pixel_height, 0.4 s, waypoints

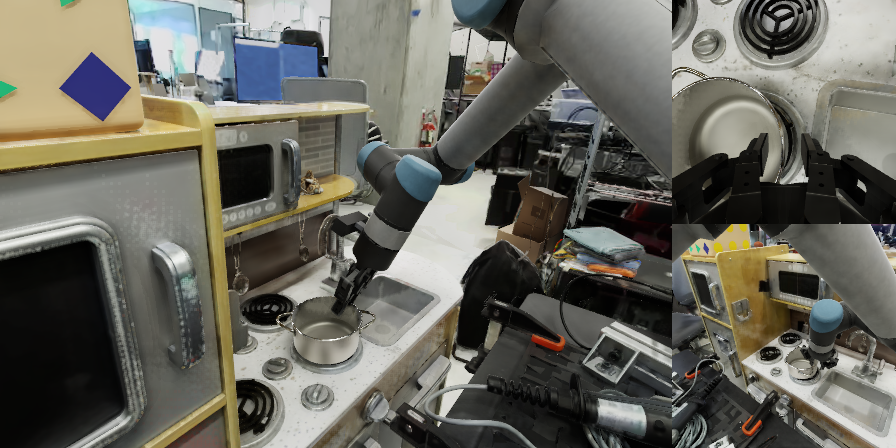R 32 407 629, -39 92 6, 49 15 86, 30. Camera 548, 1 36 93, 100 -4 0

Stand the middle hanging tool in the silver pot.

R350282189506501507515
